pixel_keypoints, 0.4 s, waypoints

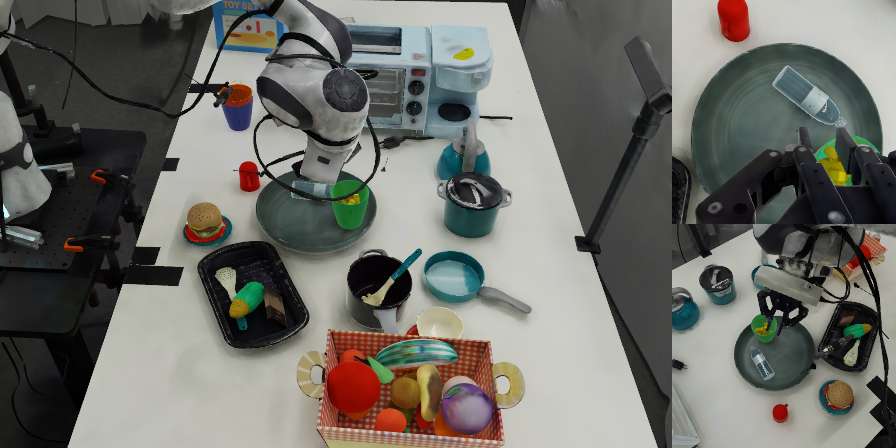R -26 -100 1334, -12 28 95, 88 -42 23, 27. Camera 975, 1 -73 -68

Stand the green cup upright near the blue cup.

R503406498484443500510433498
